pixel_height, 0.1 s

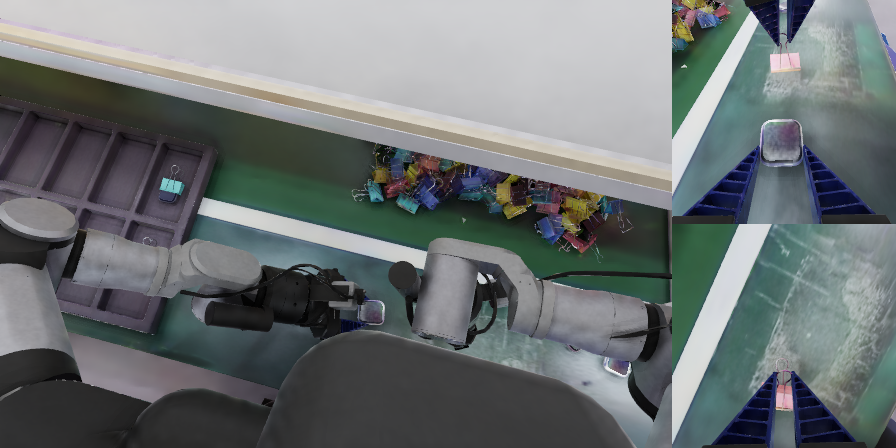R 213 811 91, 33 94 1, 22 -7 -97, 17. L 53 836 107, 81 58 -6, -8 0 -100, 45. Camera 876, 0 95 32, 100 0 0

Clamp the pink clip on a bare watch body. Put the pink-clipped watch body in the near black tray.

R448321048500506505483 L372315037500500500455
